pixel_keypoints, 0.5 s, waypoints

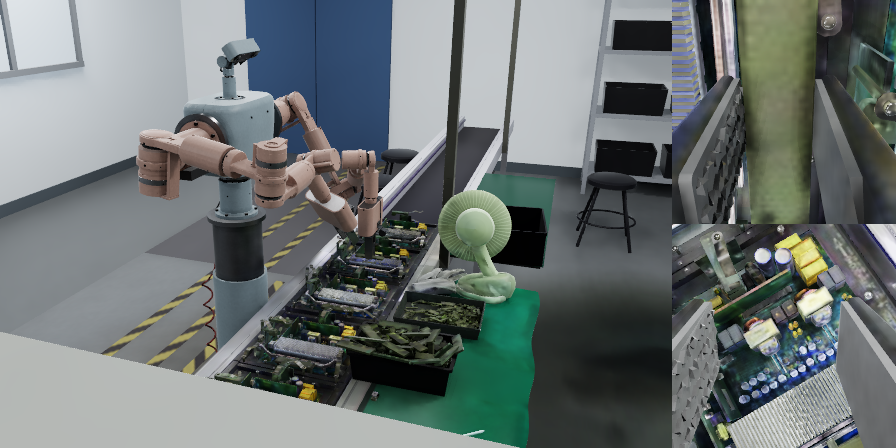R 40 40 1906, 38 61 69, 65 35 -67, 39. L 114 100 2129, 1 94 34, -34 32 -88, 21. Camera 893, 0 -94 -34

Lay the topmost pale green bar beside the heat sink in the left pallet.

R498483500506514502521526498 L534499503533552505536546500
